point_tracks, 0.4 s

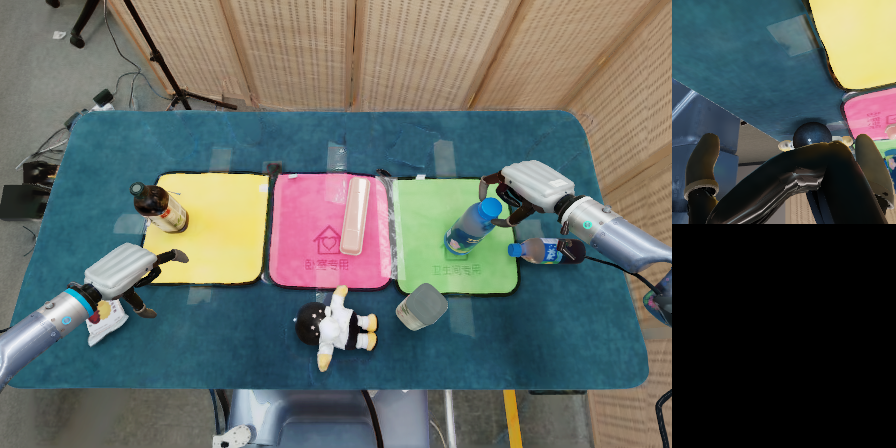R 293 -27 706, -67 47 58, -34 -88 32, 39, tips -30 96 112, -45 130 134, -48 85 91, -60 85 75, -70 83 58. L -334 125 730, 64 52 56, 42 -85 31, 98, tips 37 67 134, 49 159 134, 49 82 87, 57 80 67, 73 82 57. Camera 856, 0 -34 -94
0: (552.4, 175.3, 0.637)
1: (496.7, 223.2, 0.697)
2: (482.1, 196.4, 0.716)
3: (-0.030, 0.096, 0.112)
4: (-0.045, 0.130, 0.134)
5: (-0.048, 0.085, 0.091)
6: (-0.060, 0.085, 0.075)
7: (-0.070, 0.083, 0.058)
10: (106.9, 258.5, 0.662)
11: (183.4, 260.6, 0.748)
12: (149.7, 314.6, 0.712)
13: (0.037, 0.067, 0.134)
14: (0.049, 0.159, 0.134)
15: (0.049, 0.082, 0.087)
16: (0.057, 0.080, 0.067)
17: (0.073, 0.082, 0.057)

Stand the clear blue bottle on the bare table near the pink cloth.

0: (531.3, 170.5, 0.591)
1: (471.1, 215.8, 0.655)
2: (465.1, 206.3, 0.662)
3: (-0.030, 0.095, 0.112)
4: (-0.045, 0.131, 0.134)
10: (107.0, 258.4, 0.663)
11: (183.5, 260.6, 0.748)
12: (149.8, 314.6, 0.712)
